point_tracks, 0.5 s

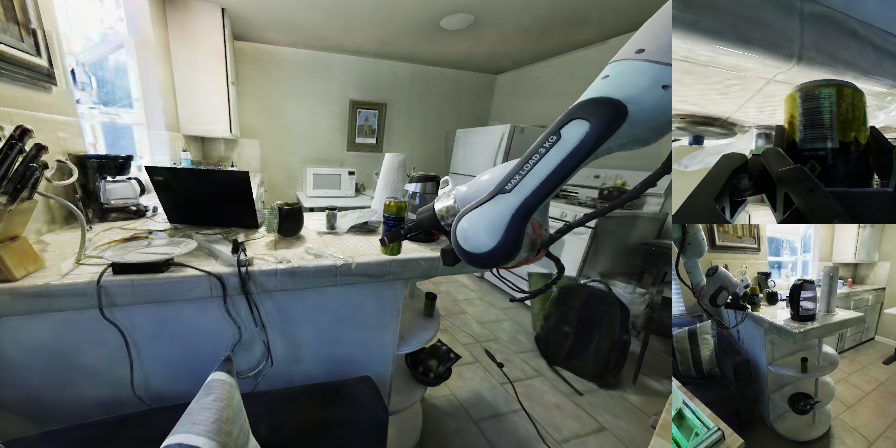R 145 41 673, -56 36 75, -76 15 -64, 59. Camera 293, 4 -96 -28
0: (428.6, 222.9, 0.584)
1: (399.8, 236.7, 0.698)
2: (381.4, 242.4, 0.648)

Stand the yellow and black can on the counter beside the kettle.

0: (416.6, 217.5, 0.656)
1: (388.4, 231.8, 0.759)
2: (379.9, 234.1, 0.734)
